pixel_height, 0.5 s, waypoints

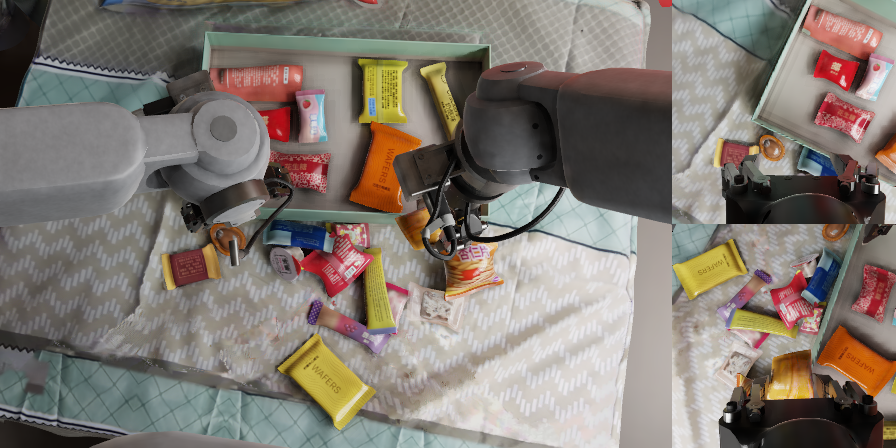R 106 1076 248, -16 98 -8, -34 2 94, 49. L -106 1076 268, -1 100 8, 92 -2 39, 77. Camera 1170, 0 97 23, 100 0 0

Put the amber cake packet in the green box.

R447169085502498500498 L297237093493474495501
